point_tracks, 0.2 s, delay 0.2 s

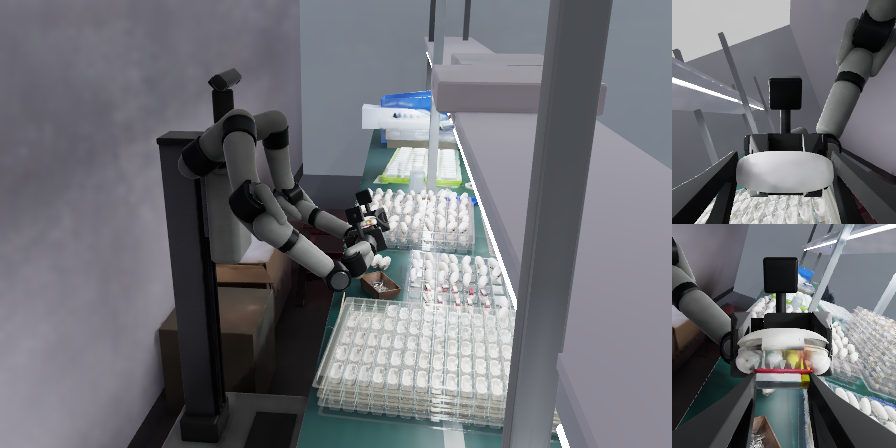R 86 17 1758, 8 -40 91, 94 -29 -20, 32. L 85 -10 1789, -24 -13 -96, -94 29 19, 58. Camera 859, 0 -94 -34
0: (365.4, 249.0, 1.649)
1: (358.0, 232.7, 1.764)
2: (375.6, 227.4, 1.753)
10: (373.5, 225.9, 1.905)
11: (352.9, 224.4, 1.797)
12: (378.9, 216.3, 1.782)

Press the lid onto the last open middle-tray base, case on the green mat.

0: (365.4, 248.6, 1.649)
1: (358.7, 232.1, 1.763)
2: (374.1, 227.3, 1.754)
10: (373.5, 228.2, 1.897)
11: (353.2, 226.9, 1.789)
12: (377.6, 219.6, 1.774)
